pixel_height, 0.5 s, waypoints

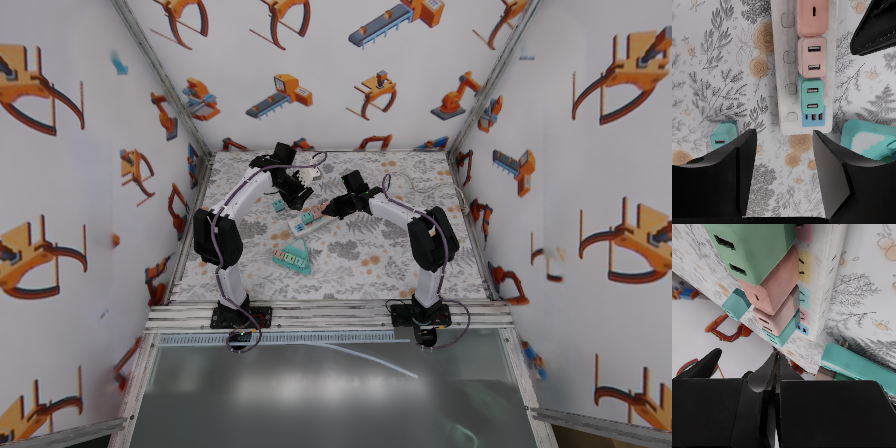R -31 838 518, -56 78 30, 35 54 -76, 0. L -134 805 538, 40 89 23, 51 -1 -86, 51. Camera 943, 1 87 48, 100 -1 0

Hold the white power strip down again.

L305210115499495502499
